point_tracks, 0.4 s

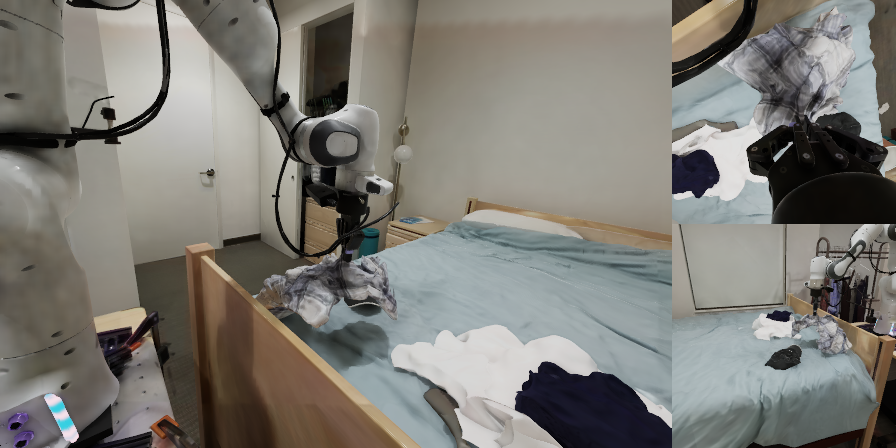R 26 81 681, -8 95 30, -31 -31 90, 10. Camera 487, 7 -96 -26
0: (351.1, 210.0, 0.645)
1: (348.5, 258.6, 0.667)
2: (344.3, 253.7, 0.694)

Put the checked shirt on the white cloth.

0: (355.1, 171.7, 0.613)
1: (351.3, 223.5, 0.639)
2: (348.3, 221.0, 0.657)
